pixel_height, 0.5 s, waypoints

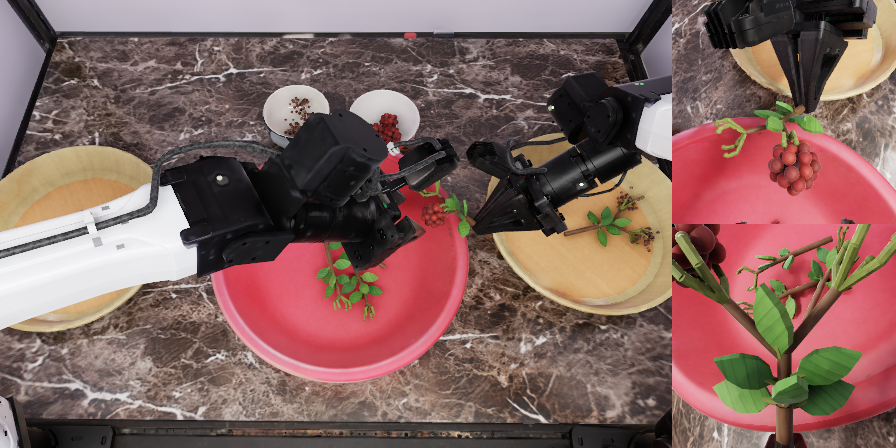R 193 589 284, -75 61 -26, 1 40 92, 6. L 76 504 253, 68 66 30, 41 -1 -91, 44. Camera 706, -1 90 44, 100 1 0

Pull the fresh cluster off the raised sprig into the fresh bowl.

R482224116500500500494 L428219174492492496501
